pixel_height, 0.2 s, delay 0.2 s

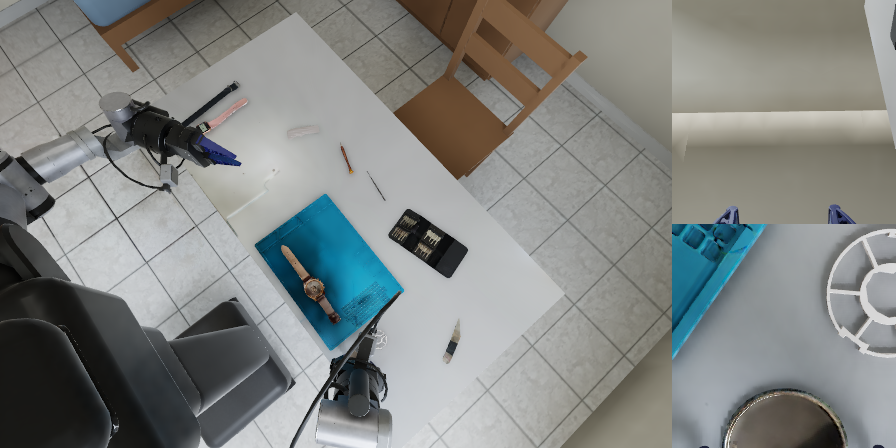R 51 877 -130, 9 95 29, 96 0 -28, 61. L -237 683 324, 92 0 -39, 0 100 0, 36. Camera 892, -1 97 25, 100 1 0

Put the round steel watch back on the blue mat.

R358359011499500500494 L234160210500500500501
